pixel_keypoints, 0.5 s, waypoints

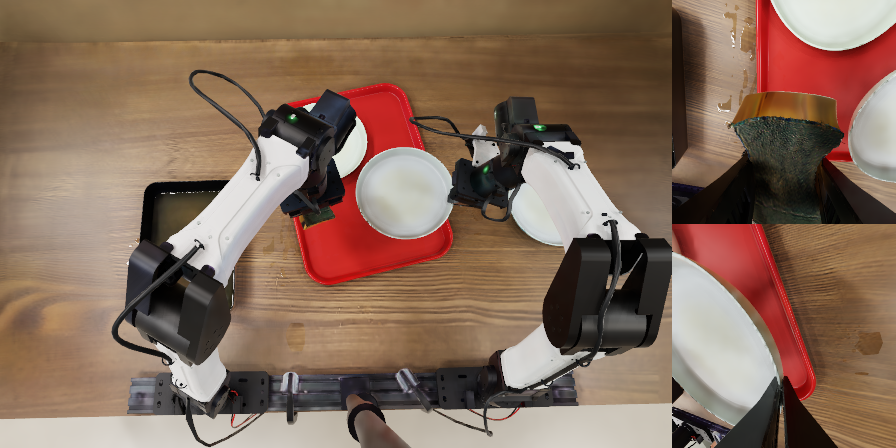R 218 -48 862, -35 25 90, 93 23 30, 3. L -39 -36 799, 2 29 96, 94 -33 8, 45. Camera 894, 0 -30 -95

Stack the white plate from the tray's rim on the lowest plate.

R711444495657469496664474495 L470434512492468509460484509
